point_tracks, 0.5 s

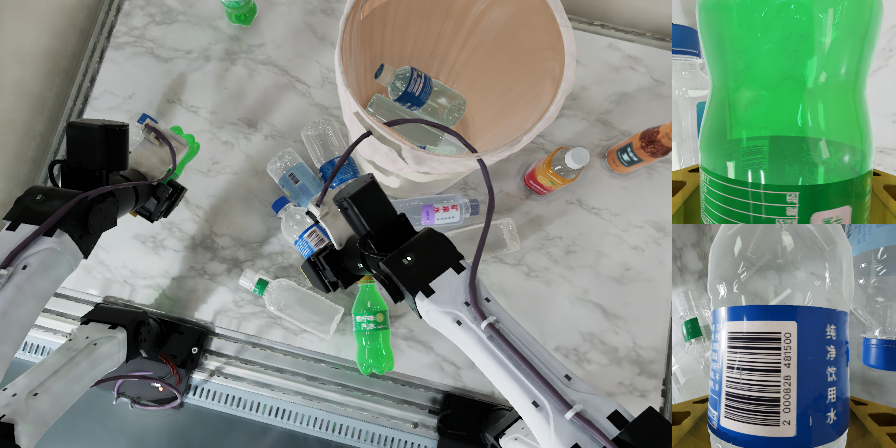R -15 50 674, -52 9 85, 68 -55 48, 54. L -296 -77 709, -1 -28 96, 82 55 17, 57. Camera 759, 0 -16 -99
0: (371.6, 253.5, 0.572)
1: (309.5, 270.2, 0.656)
2: (342.3, 242.4, 0.692)
10: (122.5, 192.3, 0.593)
11: (176.8, 190.6, 0.715)
12: (135.5, 164.0, 0.702)

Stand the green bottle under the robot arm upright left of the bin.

0: (376.0, 251.7, 0.554)
1: (311.7, 266.2, 0.639)
2: (341.7, 239.7, 0.671)
10: (119.5, 187.7, 0.582)
11: (171.7, 184.6, 0.704)
12: (132.6, 159.7, 0.690)
